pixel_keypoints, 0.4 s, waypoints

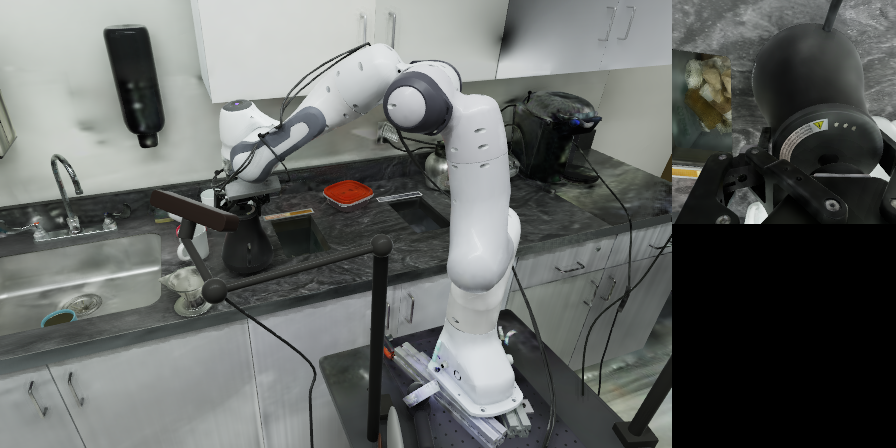R -261 -17 1236, -9 75 65, -90 22 -38, 86. Camera 763, 0 -86 -50

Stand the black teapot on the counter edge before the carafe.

R404433495418481489395488502
